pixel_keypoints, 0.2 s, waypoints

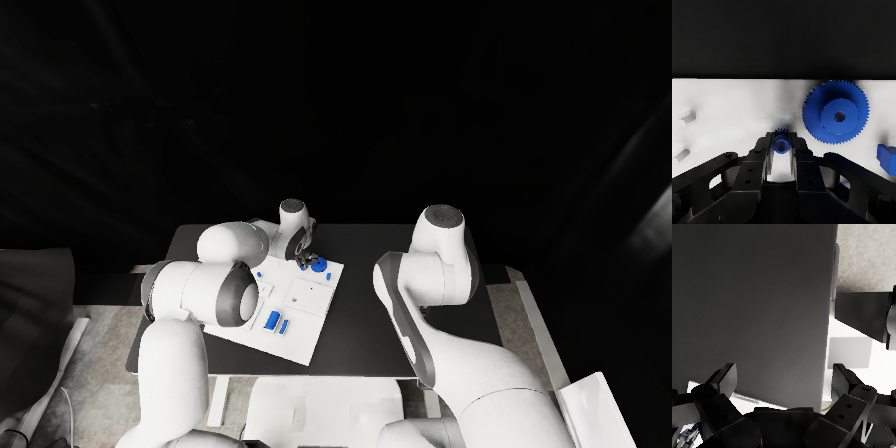R 202 185 890, 2 61 79, 0 79 -61, 85. L -121 147 1279, 2 61 79, 95 23 -20, 14. Camera 1132, -2 -62 -79

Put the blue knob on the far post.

L464532499470560501465559499
